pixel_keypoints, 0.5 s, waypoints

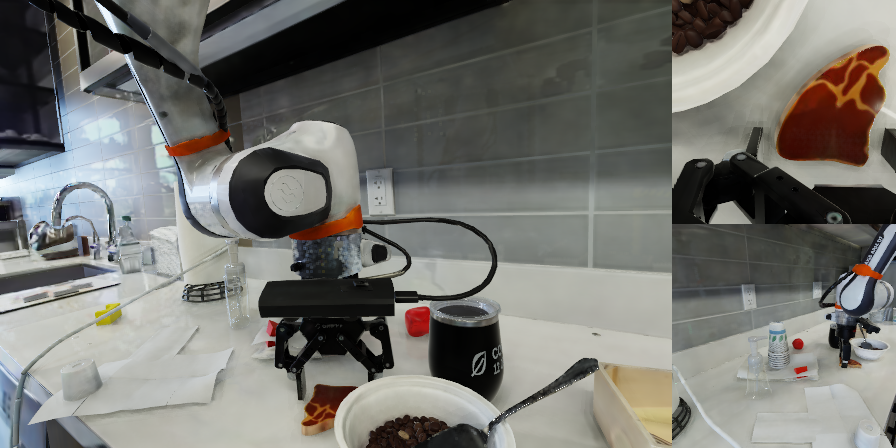R 1 227 430, 6 99 9, -99 5 12, 83. Camera 268, -6 -99 -9

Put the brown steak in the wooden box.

R494623501537756502463755501
